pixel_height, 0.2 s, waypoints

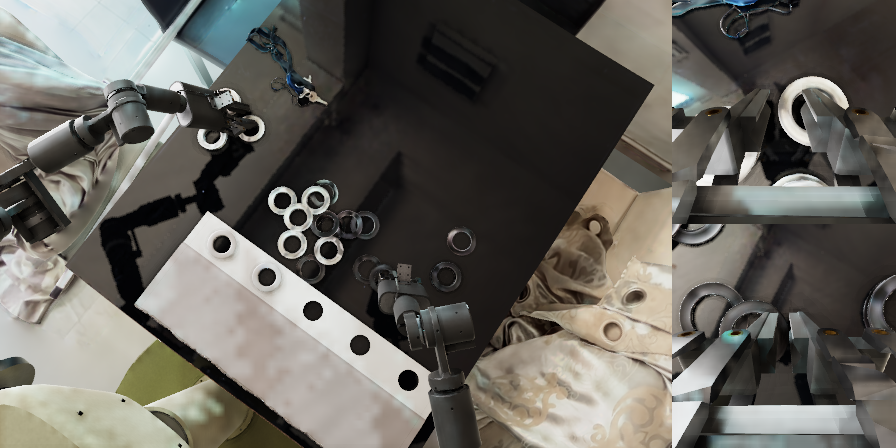R 135 1184 111, 4 94 34, 99 0 -12, 10. L -212 1180 489, 52 83 21, 37 0 -93, 28. Camera 1202, 0 98 19, 100 0 0

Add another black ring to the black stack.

R398277024500500500491 L245115033500500500502
